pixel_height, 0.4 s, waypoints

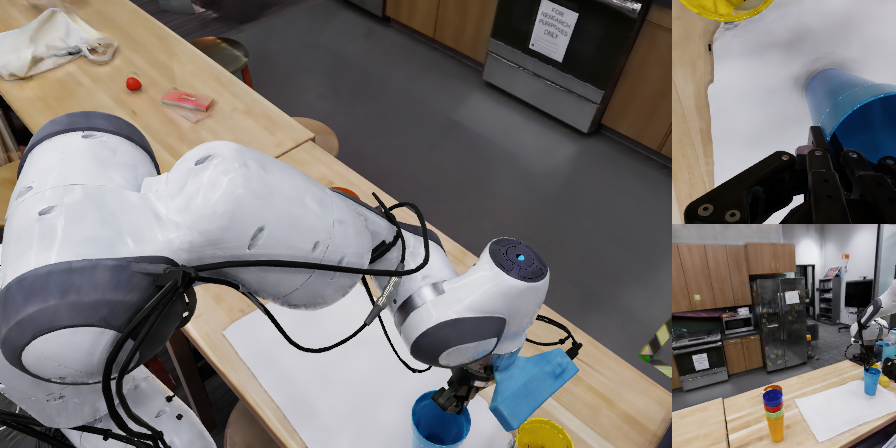R 189 810 390, -4 100 -2, -78 -4 -62, 6. Camera 972, 0 72 69, 100 0 0

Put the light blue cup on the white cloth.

R457412140500499500494
